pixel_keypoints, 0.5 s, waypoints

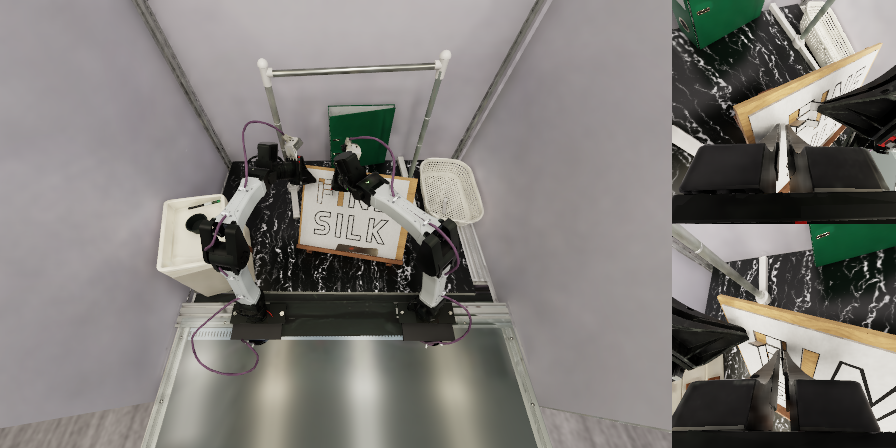R -4 -157 903, -31 -40 86, 93 4 36, 2. L -89 -172 924, 78 -20 60, 63 26 -73, 4. Camera 959, -2 -51 -86

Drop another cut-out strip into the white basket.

R531453414515434422518435418 L447438499478434498473433506
